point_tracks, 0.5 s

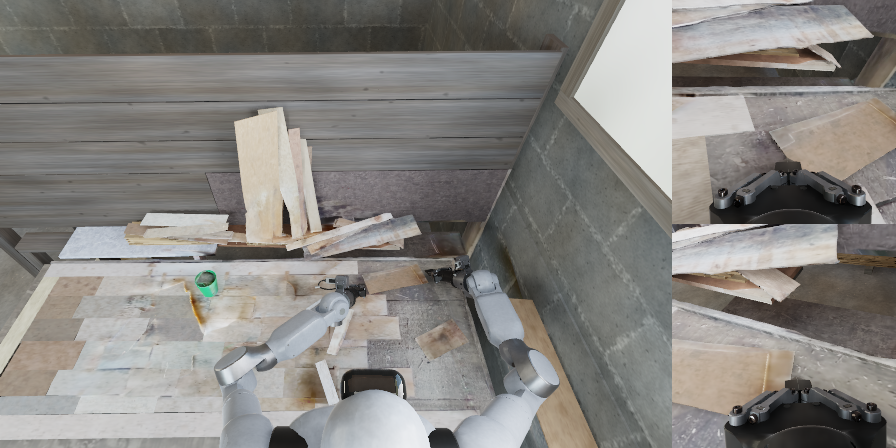R 375 196 1457, -42 -3 91, 88 -26 39, 0. L 114 246 1419, 42 -10 90, 91 4 -42, 0. Camera 1228, 0 -67 -74
0: (446.3, 276.0, 1.348)
1: (424.1, 271.9, 1.453)
2: (427.9, 270.3, 1.461)
10: (352.9, 292.8, 1.310)
11: (366.3, 284.9, 1.414)
12: (361.7, 284.4, 1.423)

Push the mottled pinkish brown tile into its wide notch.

0: (446.3, 277.8, 1.351)
1: (424.2, 273.7, 1.456)
2: (427.9, 272.2, 1.464)
10: (352.5, 294.3, 1.314)
11: (365.9, 286.5, 1.418)
12: (361.3, 285.9, 1.427)
